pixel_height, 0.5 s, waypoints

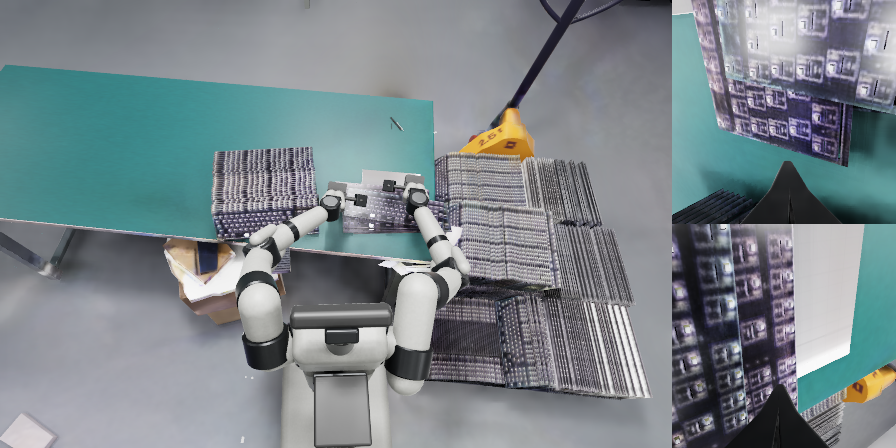R 299 1234 832, 8 85 53, 13 -53 84, 0. L 23 1229 793, 9 86 51, -14 51 -85, 0. Camera 1299, 1 87 49, 100 -1 0

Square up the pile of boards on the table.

R411191060500500500501 L339200058500501500500
